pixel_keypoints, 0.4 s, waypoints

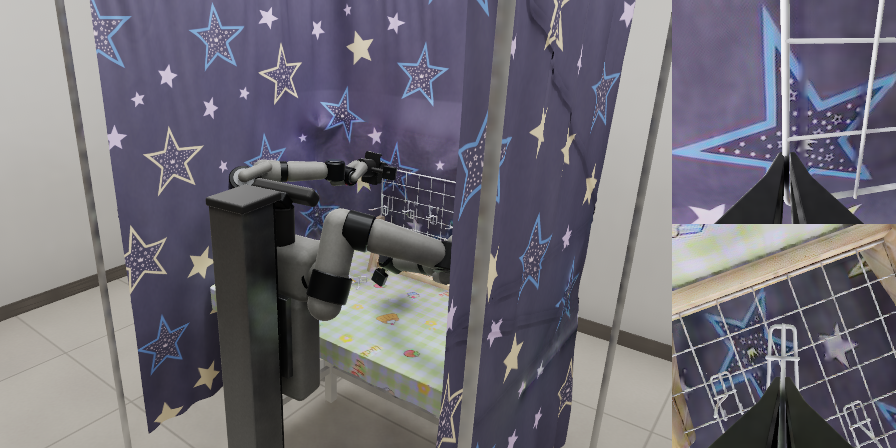R 219 103 1816, 43 14 89, -73 -53 43, 3. L 178 -186 1935, 73 -3 68, -15 97 20, 4. Base. Camera 857, 0 -94 -34

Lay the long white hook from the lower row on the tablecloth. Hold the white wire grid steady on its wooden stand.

R570558479573568486571563483 L528416500552421499553415501 B500500500
